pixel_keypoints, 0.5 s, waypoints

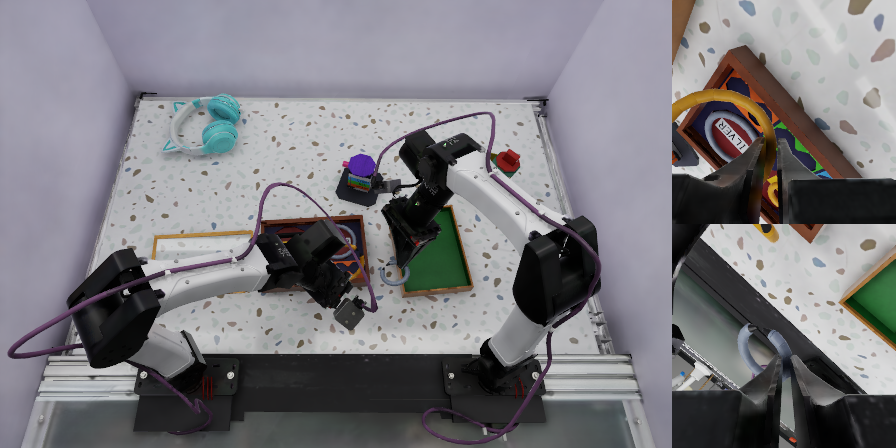R 129 69 887, -42 65 63, 71 -19 68, 9. L -8 112 952, 48 34 81, -62 78 5, 9. Camera 964, 1 -48 -88

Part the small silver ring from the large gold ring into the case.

R573474552537527559543522551 L446522524479571499483560505
